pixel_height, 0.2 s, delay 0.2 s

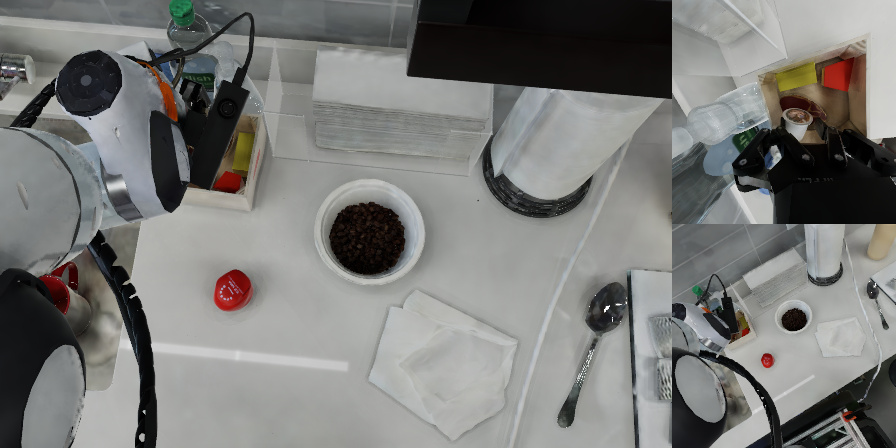R -206 909 403, 11 96 25, -38 27 -88, 55. Camera 948, 0 96 29, 100 0 0

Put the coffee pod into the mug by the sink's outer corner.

R194139039500502500460
